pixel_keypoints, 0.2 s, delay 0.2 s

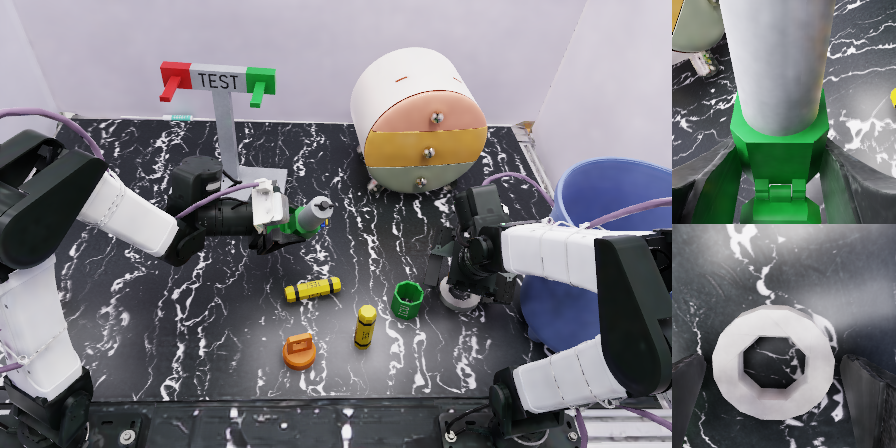R 221 110 865, 8 20 98, 97 21 -13, 85. L -64 0 838, 94 0 34, 9 96 -25, 46. Camera 708, 6 -69 -72

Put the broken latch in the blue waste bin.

R639575487595574489658595488 L392500500464524502461478499
